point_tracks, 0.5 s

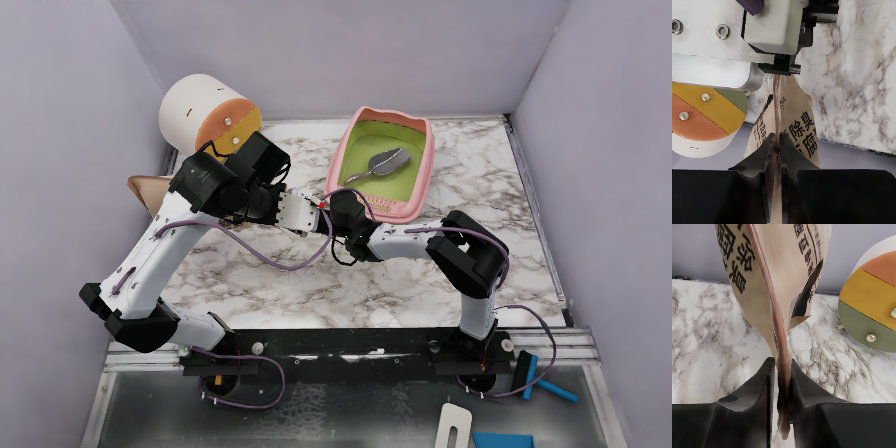R -147 -17 879, -98 -16 9, 18 -96 22, 11. L -160 -34 756, 17 10 98, -15 99 -7, 5. Camera 951, -2 -49 -87
0: (323.8, 225.0, 0.868)
1: (272.9, 223.1, 0.876)
2: (275.7, 210.6, 0.882)
10: (231.8, 197.3, 0.638)
11: (256.9, 213.2, 0.755)
12: (258.9, 201.1, 0.757)

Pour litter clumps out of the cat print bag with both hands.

0: (294.9, 235.4, 0.953)
1: (250.0, 219.4, 0.935)
2: (253.3, 212.6, 0.942)
10: (243.5, 188.3, 0.700)
11: (246.1, 208.0, 0.814)
12: (250.1, 200.1, 0.819)
